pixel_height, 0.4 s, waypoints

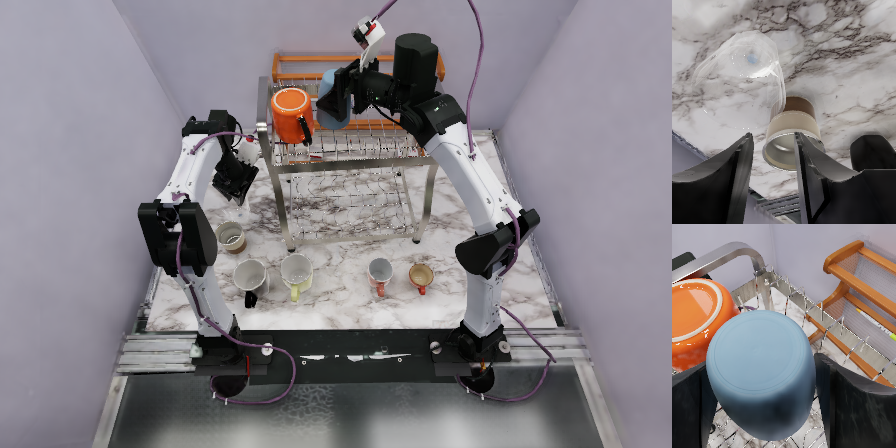R -7 436 572, -82 14 56, 57 6 82, 71. L -277 717 491, 6 99 15, 88 2 -47, 35. Camera 855, 0 87 49, 100 0 0

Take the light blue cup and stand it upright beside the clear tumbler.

R356066514489512540460 L228187242527472452501
